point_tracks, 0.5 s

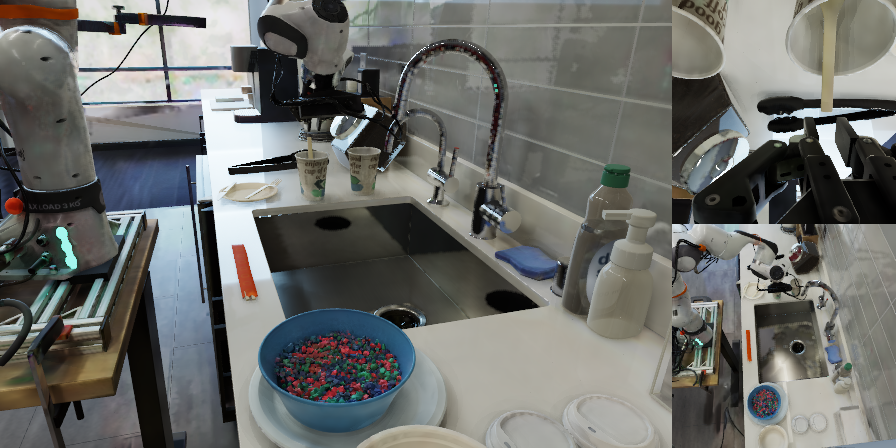R -54 -244 1209, -12 46 88, -98 11 -19, 21. Camera 403, 0 -93 -37
0: (318.2, 91.2, 1.104)
1: (322.2, 124.6, 1.213)
2: (305.8, 125.8, 1.205)

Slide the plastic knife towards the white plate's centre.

0: (316.0, 89.2, 1.100)
1: (319.1, 123.0, 1.209)
2: (302.6, 123.7, 1.201)
